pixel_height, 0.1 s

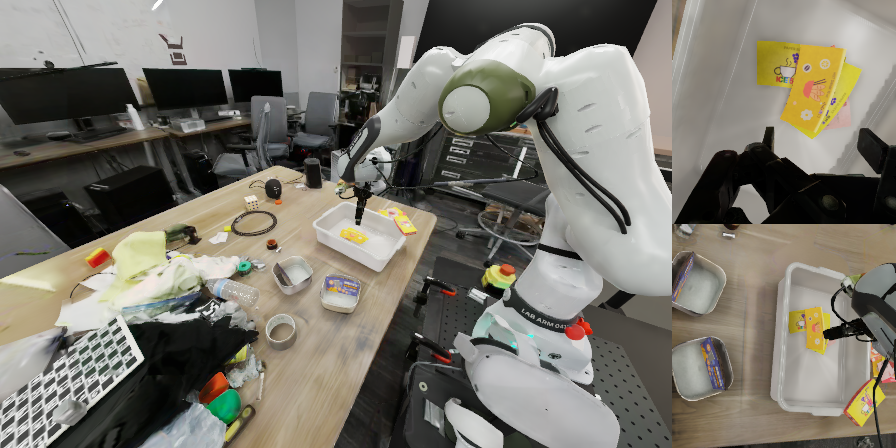R 120 542 782, -1 100 -1, 23 1 97, 74. Camera 657, 2 59 81, 100 -3 0

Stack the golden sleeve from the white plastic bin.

R355223092501531498499
